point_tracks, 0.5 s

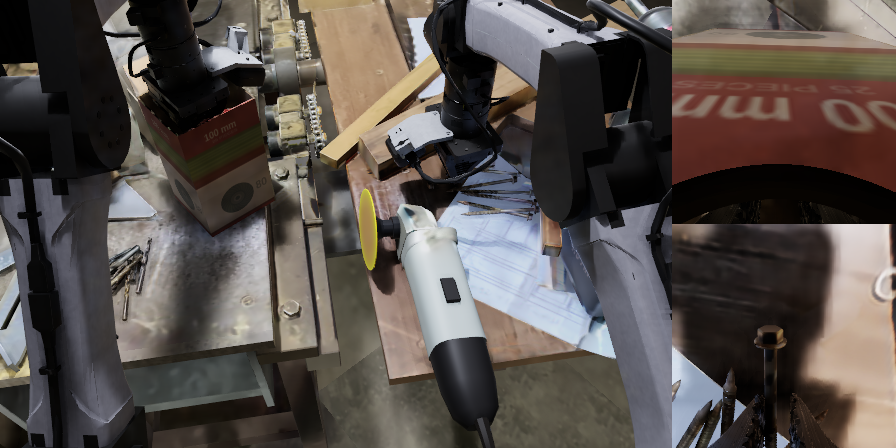R 169 -72 772, 7 63 77, -29 -73 62, 15. L -174 -112 708, 6 66 75, 63 56 -54, 21. Camera 567, -6 -64 -77
0: (466.0, 104.7, 0.679)
1: (461.4, 181.3, 0.762)
2: (451.0, 164.6, 0.783)
10: (174.9, 54.1, 0.618)
11: (209.0, 144.7, 0.697)
12: (192.9, 129.5, 0.719)

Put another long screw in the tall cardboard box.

0: (466.7, 106.6, 0.679)
1: (460.9, 181.7, 0.762)
2: (453.6, 170.3, 0.778)
10: (173.1, 51.4, 0.613)
11: (207.7, 144.0, 0.690)
12: (191.0, 128.7, 0.713)
